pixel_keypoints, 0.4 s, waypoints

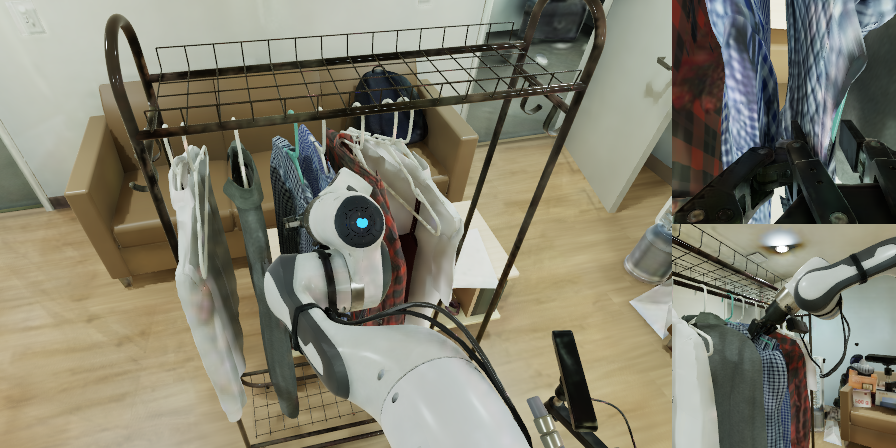R -54 -14 903, -25 -3 97, -95 22 -24, 32. Camera 1426, 0 -72 -69

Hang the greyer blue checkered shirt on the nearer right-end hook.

R482493508476490504468492512
